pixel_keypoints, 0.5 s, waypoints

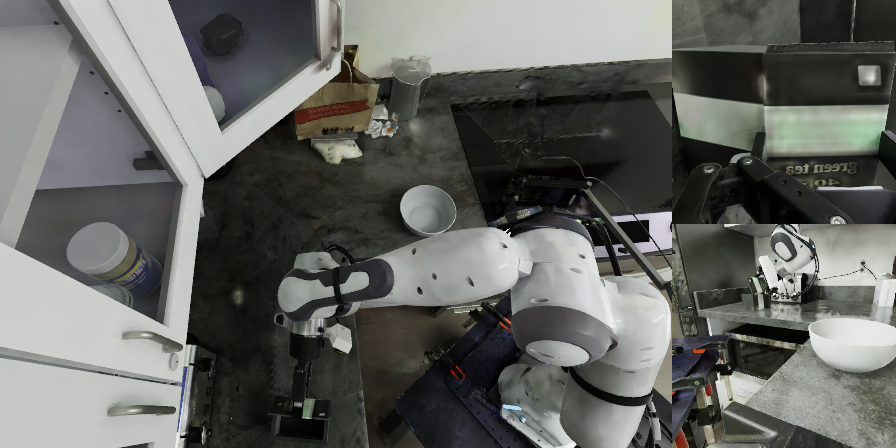R -80 408 807, -8 100 -3, -3 -4 -100, 85. Camera 1031, 0 -46 -89

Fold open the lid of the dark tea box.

R466682545462762494458771513
